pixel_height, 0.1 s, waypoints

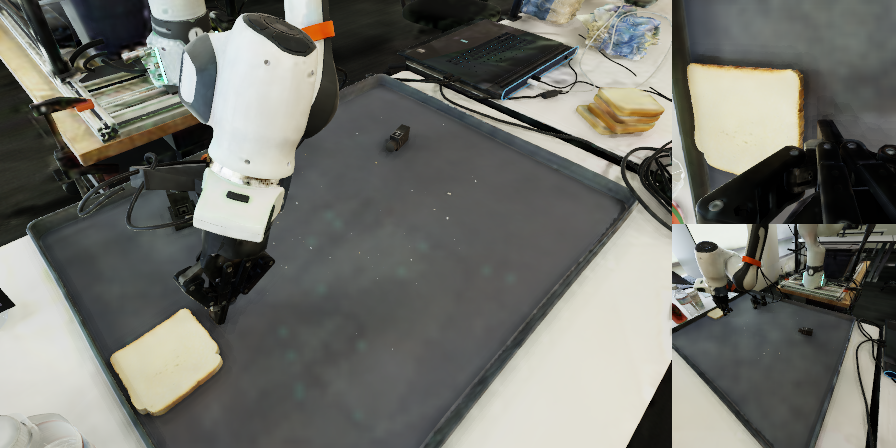R -140 454 278, -29 92 -27, 67 39 63, 1. Camera 466, 2 72 70, 100 -3 0

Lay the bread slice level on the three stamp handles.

R218319008500499500501
